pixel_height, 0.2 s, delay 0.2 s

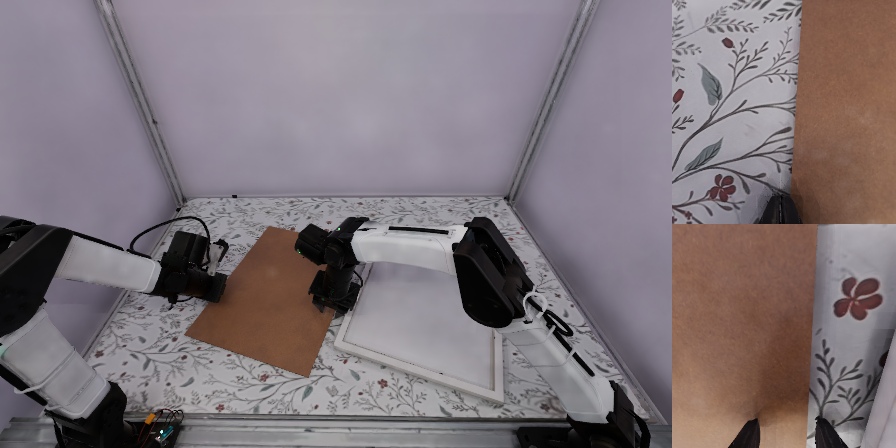R -25 634 453, -17 98 6, 93 18 -32, 30. L -313 636 533, 8 80 60, 96 10 -25, 0. Camera 650, -1 63 77, 100 2 0

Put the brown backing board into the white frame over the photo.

R331312013499500499499 L223289011496505495500
